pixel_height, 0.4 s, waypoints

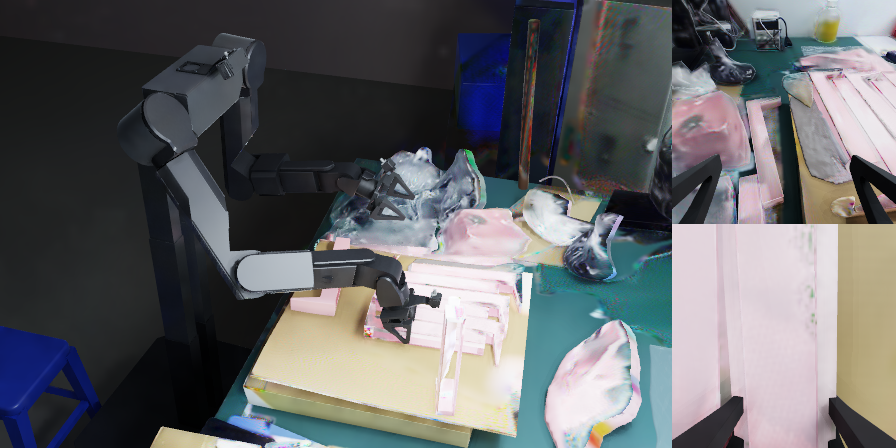R 166 1252 1381, 30 95 -7, -24 0 -97, 46. L 184 1138 1746, 89 35 -30, -32 1 -95, 99. Camera 1361, 0 56 83, 100 0 0

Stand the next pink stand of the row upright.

R425339103500503502499 L406206223
